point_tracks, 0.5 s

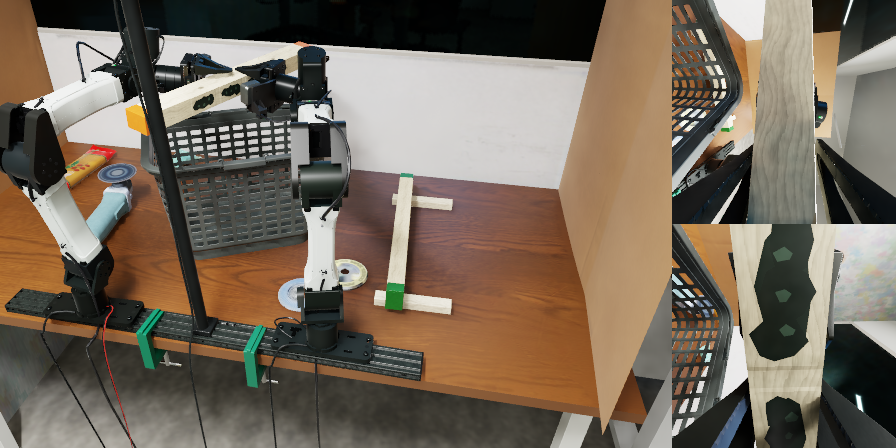R -206 -317 1215, -92 -28 26, 8 -79 -60, 39. L -232 -299 1183, 100 7 6, 10 -80 -60, 51. Camera 853, 1 -83 -56
0: (291.1, 90.8, 1.184)
1: (241.8, 91.1, 1.232)
2: (241.1, 65.5, 1.197)
10: (169.4, 78.1, 1.175)
11: (226.4, 67.0, 1.161)
12: (227.0, 98.8, 1.204)

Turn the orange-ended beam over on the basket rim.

0: (297.0, 85.9, 1.157)
1: (247.3, 77.8, 1.198)
2: (247.0, 68.9, 1.186)
10: (147.4, 82.6, 1.186)
11: (204.3, 67.4, 1.172)
12: (204.5, 109.3, 1.221)
